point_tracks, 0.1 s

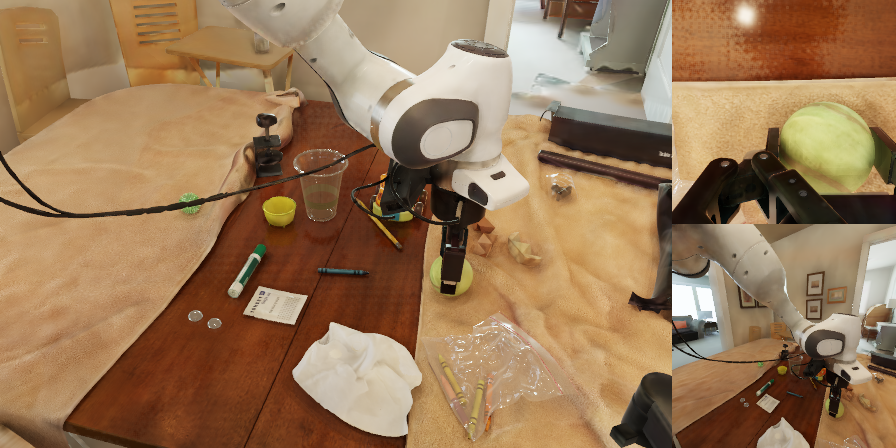R 169 76 861, 0 81 58, 19 -57 80, 64. Camera 595, 0 -82 -58
0: (458.0, 208.1, 0.791)
1: (447.5, 293.1, 0.827)
2: (449.3, 257.1, 0.895)

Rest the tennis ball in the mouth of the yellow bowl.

0: (455.0, 188.8, 0.774)
1: (445.6, 268.0, 0.824)
2: (445.3, 249.2, 0.861)
